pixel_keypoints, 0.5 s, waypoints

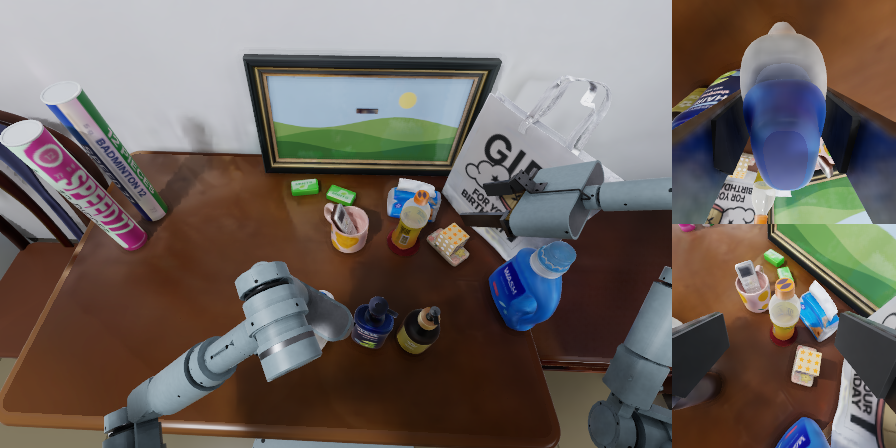R 283 -39 626, -55 0 83, 64 -64 42, 88. L -34 161 590, 12 35 93, -86 -43 27, 47. Base. Head 0 57. Camera 784, 1 -54 -84

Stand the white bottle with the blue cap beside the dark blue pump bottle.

R711464500630497498656445502 L470628545469626535496648539 E500499
